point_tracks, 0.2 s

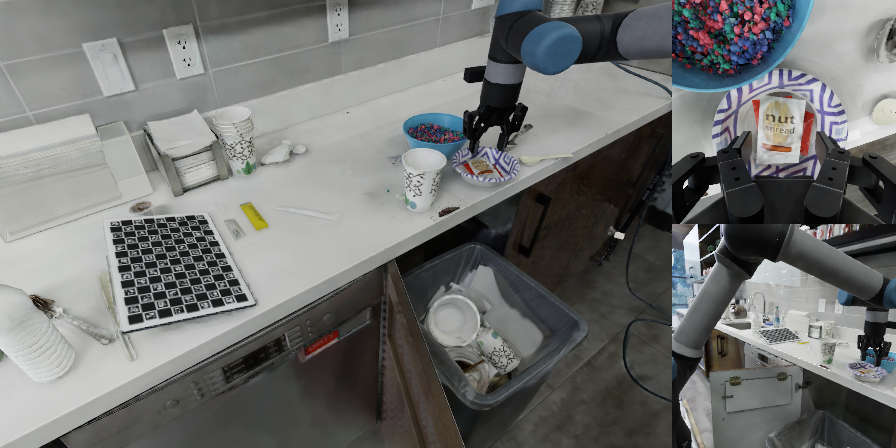R 346 -177 887, 5 76 64, 98 -17 13, 58. Camera 524, -5 -77 -64
0: (499.5, 94.7, 0.810)
1: (472.0, 148.7, 0.882)
2: (503.7, 143.7, 0.892)

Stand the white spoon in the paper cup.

0: (508.8, 92.9, 0.820)
1: (482.7, 148.0, 0.886)
2: (510.4, 140.5, 0.906)
